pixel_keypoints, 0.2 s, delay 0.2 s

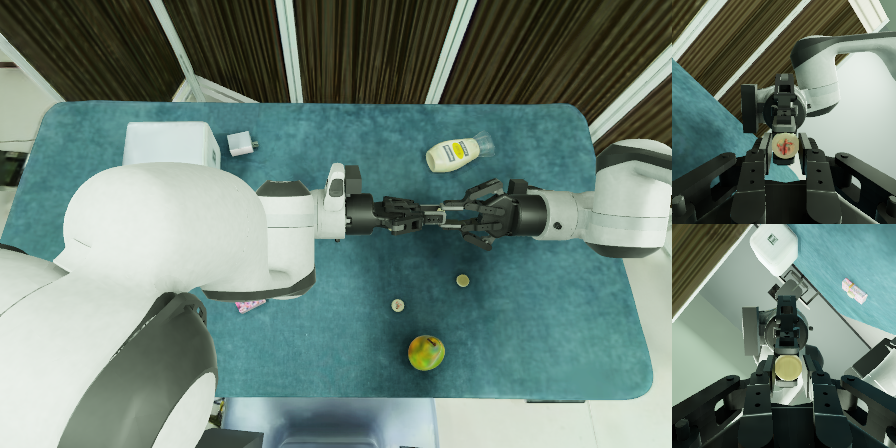R 204 -16 708, -100 0 -1, -1 92 39, 24. L 171 -17 706, 100 0 1, 1 38 -92, 24. Camera 854, 1 -37 -93

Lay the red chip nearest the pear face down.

R681486500615479506613494493 L527486501598496487591477513
